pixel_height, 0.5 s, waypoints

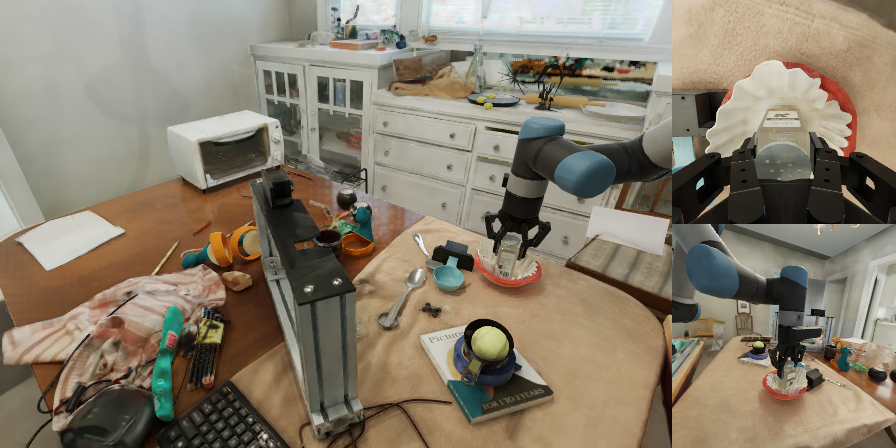R 389 512 717, -1 100 1, 92 1 -40, 39. Camera 594, -1 52 86, 100 3 0

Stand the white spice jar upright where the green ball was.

R509253076499500499461
